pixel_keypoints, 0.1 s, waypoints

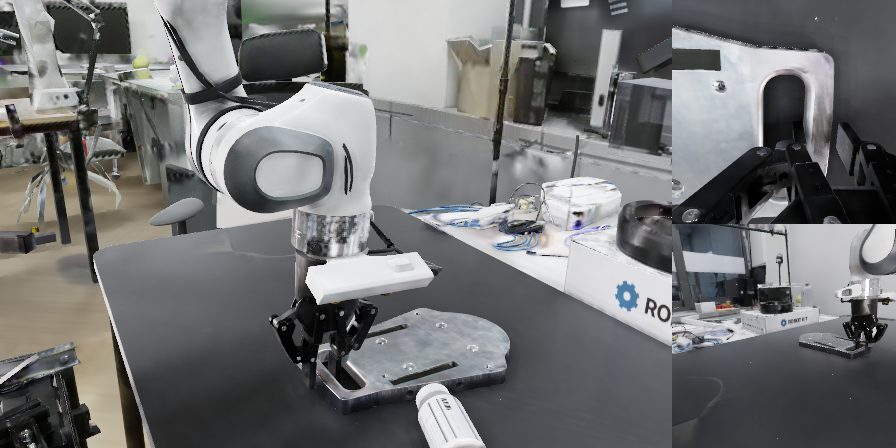R -17 186 744, -5 95 30, -88 10 -46, 29. Camera 438, 0 -95 -33

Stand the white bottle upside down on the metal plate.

R490577497508702502467719496
